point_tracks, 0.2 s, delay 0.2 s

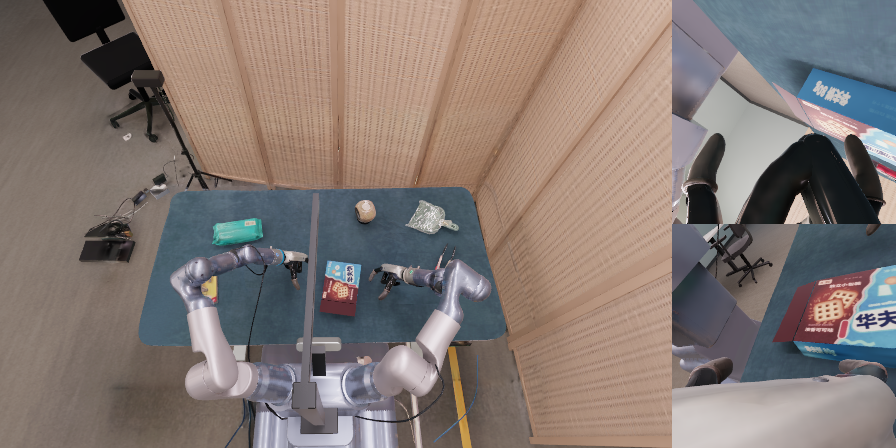R 151 239 1344, -73 66 16, -25 -47 85, 97, tips -10 68 139, -19 154 143, -23 81 89, -39 73 79, -55 74 71. L -119 207 1355, 62 78 7, 42 -41 81, 96, tips 29 66 138, 42 150 141, 34 79 81, 48 76 68, 58 79 49. Camera 1383, 1 -51 -86
0: (401.3, 267.6, 1.325)
1: (382.3, 298.5, 1.294)
2: (371.5, 278.8, 1.393)
3: (-0.010, 0.068, 0.139)
4: (-0.019, 0.154, 0.143)
5: (-0.023, 0.081, 0.089)
6: (-0.039, 0.073, 0.079)
7: (-0.055, 0.074, 0.071)
10: (284.1, 254.4, 1.346)
11: (311.6, 271.3, 1.402)
12: (296.5, 287.7, 1.308)
13: (0.029, 0.066, 0.138)
14: (0.042, 0.150, 0.141)
15: (0.034, 0.079, 0.081)
16: (0.048, 0.076, 0.068)
17: (0.058, 0.079, 0.049)

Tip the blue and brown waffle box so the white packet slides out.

0: (398.9, 266.7, 1.334)
1: (380.4, 297.4, 1.298)
2: (369.2, 278.8, 1.398)
10: (288.4, 254.1, 1.355)
11: (315.5, 271.8, 1.407)
12: (300.2, 287.2, 1.312)
